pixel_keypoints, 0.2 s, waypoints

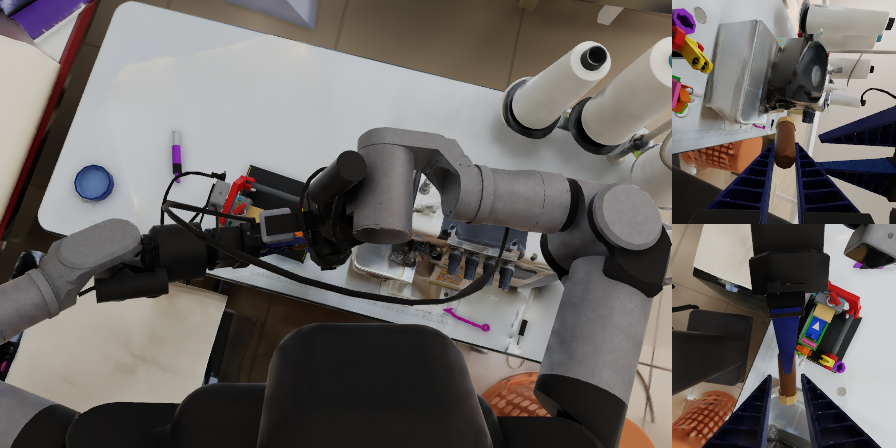R -46 22 907, -42 25 87, -16 -97 20, 31. L -61 29 945, 91 -12 40, 36 -25 -90, 22. Camera 1159, 0 -18 -98

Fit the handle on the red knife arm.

R510491493479545494473493494 L390542502464524512460529491
